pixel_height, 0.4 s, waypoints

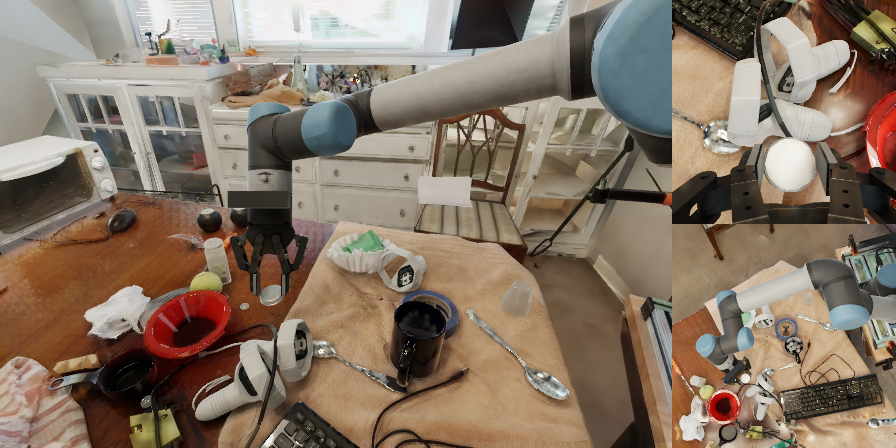R -115 381 425, 0 86 -51, -100 2 4, 38. Camera 502, 0 52 85, 100 1 0

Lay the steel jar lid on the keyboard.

R276282200500518501462
